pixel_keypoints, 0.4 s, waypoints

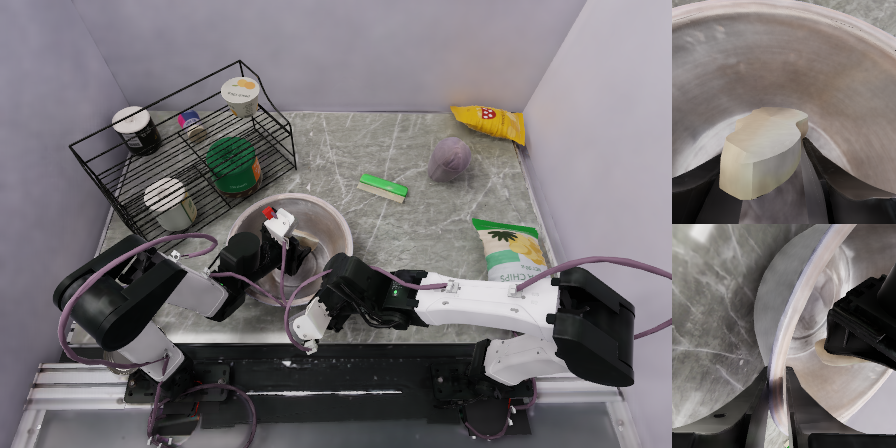R -23 135 803, -63 18 76, -53 -81 -24, 15. L -81 44 890, 63 -47 62, 77 51 -39, 41. Camera 861, 2 -51 -86

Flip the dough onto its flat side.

R528592500492605499485589501 L426573502478544496452516504
